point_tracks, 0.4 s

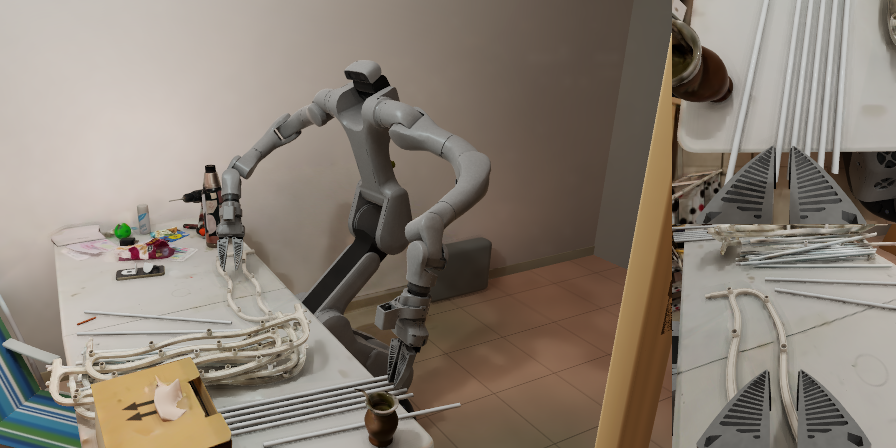R -378 151 2109, 4 94 -33, -100 2 -8, 37. L 150 395 1498, -20 95 23, -43 -29 85, 18. Base. Camera 941, 0 -94 -34
0: (230.6, 234.5, 2.148)
1: (238.1, 266.3, 2.111)
2: (222.0, 266.6, 2.107)
10: (406.0, 336.7, 1.471)
11: (391.3, 376.0, 1.515)
12: (399.1, 383.8, 1.482)
base: (0.000, 0.000, 0.000)

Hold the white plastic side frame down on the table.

0: (246.7, 239.7, 2.140)
1: (257.7, 270.3, 2.100)
2: (241.7, 271.7, 2.088)
10: (400.2, 340.3, 1.457)
11: (392.1, 378.9, 1.509)
12: (399.1, 387.0, 1.476)
